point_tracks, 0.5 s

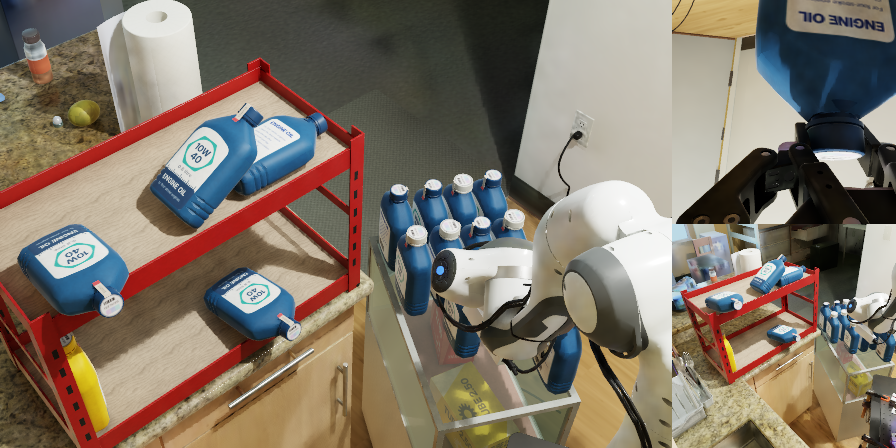R 424 158 1561, 75 24 62, -34 -65 68, 38. Camera 1315, 0 -70 -72
0: (529.6, 298.4, 1.488)
1: (578.5, 322.6, 1.542)
2: (561.8, 299.8, 1.581)

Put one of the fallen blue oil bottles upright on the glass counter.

0: (530.3, 301.5, 1.494)
1: (571.4, 318.2, 1.564)
2: (565.5, 310.2, 1.577)
